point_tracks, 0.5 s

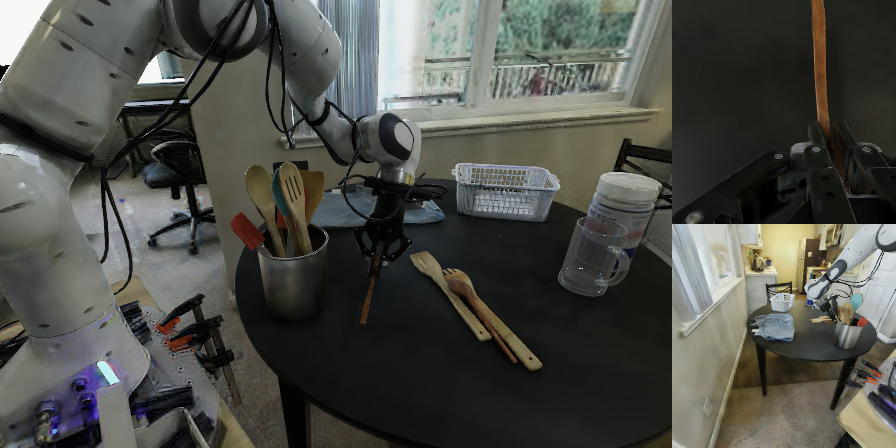R 80 100 743, -24 93 -26, -97 -22 11, 12. Camera 505, -3 -88 -47
0: (386.1, 218.3, 0.775)
1: (381.8, 273.3, 0.741)
2: (367.0, 269.7, 0.745)

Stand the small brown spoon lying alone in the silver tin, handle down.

0: (384.2, 201.2, 0.750)
1: (377.4, 257.4, 0.726)
2: (367.8, 255.2, 0.727)
